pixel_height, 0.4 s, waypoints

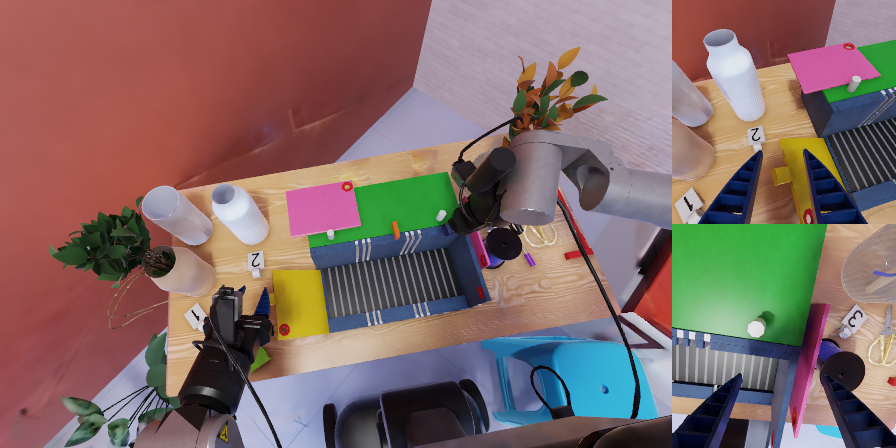R 257 687 260, 1 99 15, 94 -6 34, 79. L -201 648 106, 7 58 81, 100 0 -8, 40. Camera 895, -5 93 37, 100 5 0

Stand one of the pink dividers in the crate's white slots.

R479216213498522505501 L254294247500500500499
